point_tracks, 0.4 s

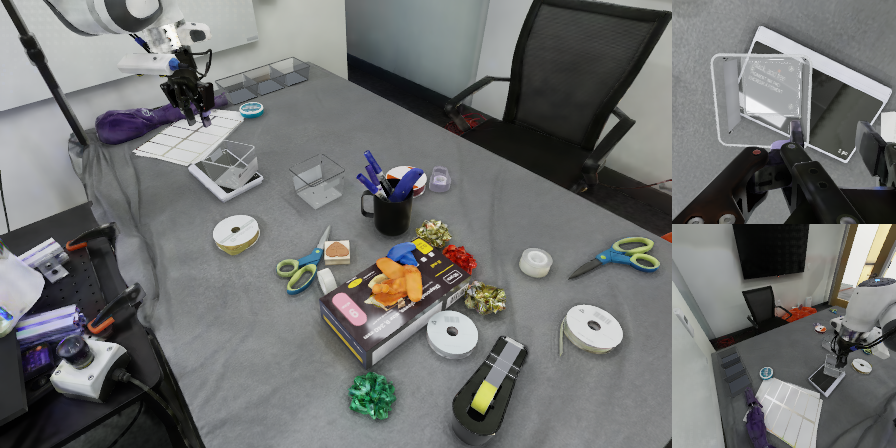R -327 -245 947, 12 76 63, -90 -19 40, 44. Camera 614, -6 -73 -68
0: (180.1, 70.1, 0.871)
1: (209.2, 122.2, 0.934)
2: (188.7, 119.8, 0.960)

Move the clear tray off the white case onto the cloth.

0: (184.2, 78.5, 0.886)
1: (213.9, 128.5, 0.949)
2: (193.5, 126.8, 0.975)
